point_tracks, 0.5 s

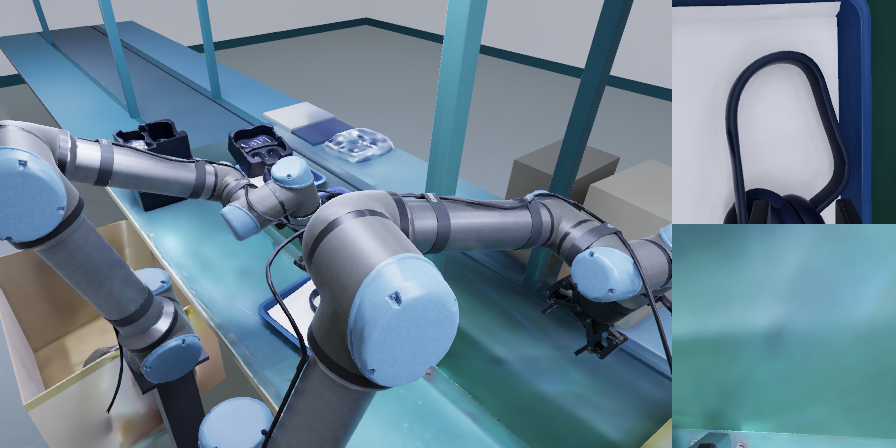R 437 208 907, -19 58 79, 47 76 -45, 87. L -22 107 1126, 21 66 72, 69 -62 37, 34. Camera 905, 0 -83 -56
0: (600.9, 303.5, 0.812)
1: (542.8, 308.1, 0.931)
2: (580.7, 356.0, 0.883)
10: (314.6, 236.1, 1.040)
11: (334.5, 261.0, 1.136)
12: (318.7, 275.7, 1.116)

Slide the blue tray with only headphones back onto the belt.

0: (600.9, 303.7, 0.812)
1: (542.8, 308.2, 0.931)
2: (580.8, 356.3, 0.882)
10: (279.3, 307.2, 0.957)
11: (306.6, 324.1, 1.055)
12: (289.9, 342.7, 1.037)
